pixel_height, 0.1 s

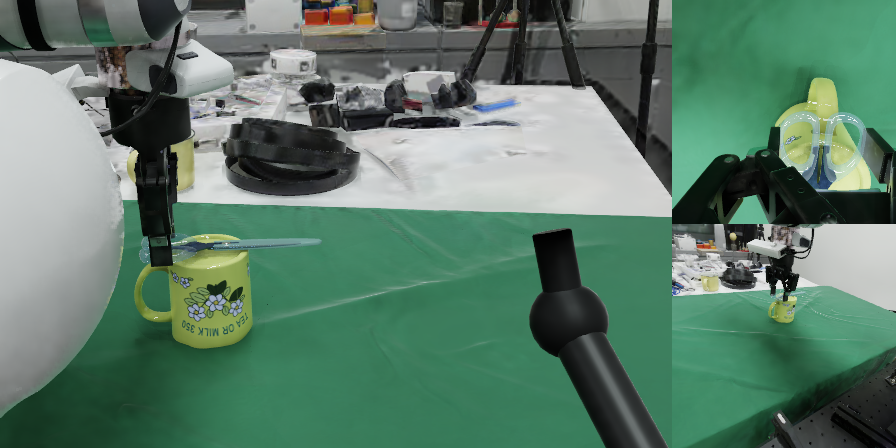R -176 359 771, 0 100 0, -16 0 99, 62. Camera 464, 0 40 92, 100 0 0

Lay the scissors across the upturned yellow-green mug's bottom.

R164244105500500500460
